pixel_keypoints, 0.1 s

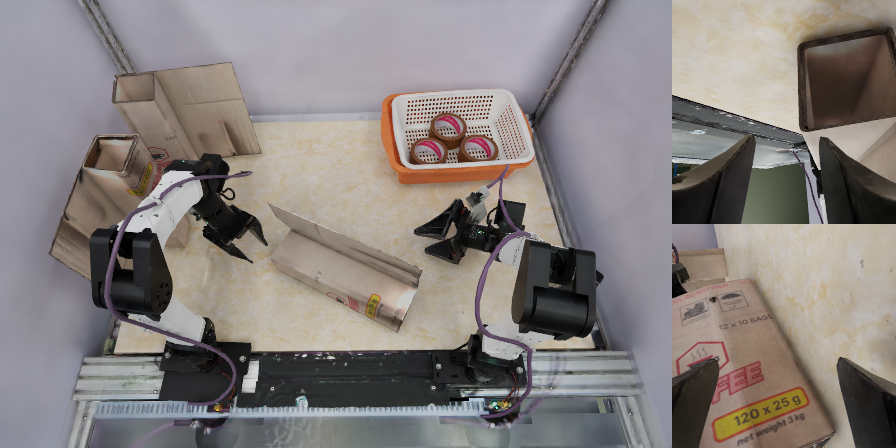R 217 36 985, -78 -20 59, 43 52 74, 87. L -190 59 944, 34 57 75, 60 -74 30, 46. Camera 961, -3 -49 -87

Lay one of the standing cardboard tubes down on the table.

R638540500583506500595538500 L401491531437522525420558513
